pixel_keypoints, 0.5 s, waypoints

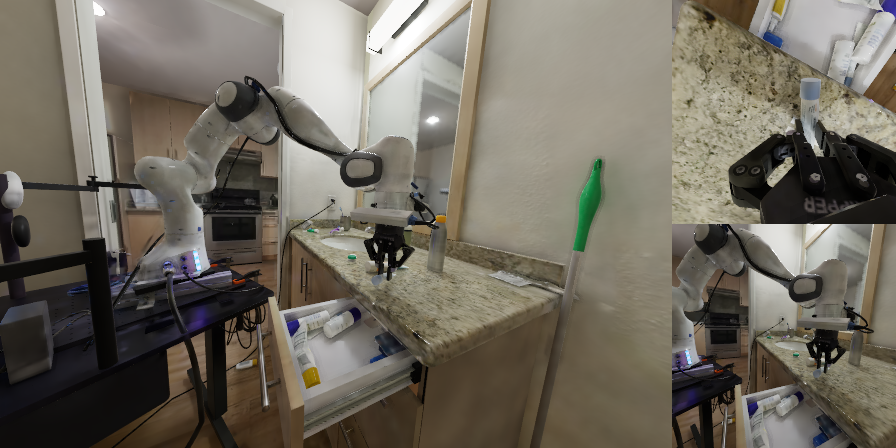R 132 135 506, -5 99 13, -78 -12 62, 20. Camera 232, 5 -99 -13

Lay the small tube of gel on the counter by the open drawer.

R556524503555591514548587490
